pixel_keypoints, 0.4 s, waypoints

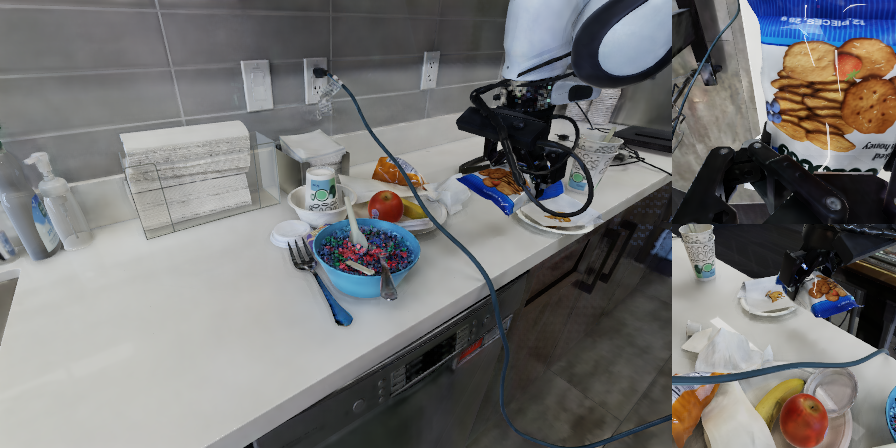R 351 -69 635, 22 77 60, -49 -44 75, 81. Camera 367, 0 -87 -50

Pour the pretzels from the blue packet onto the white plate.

R672409538684503546648478519
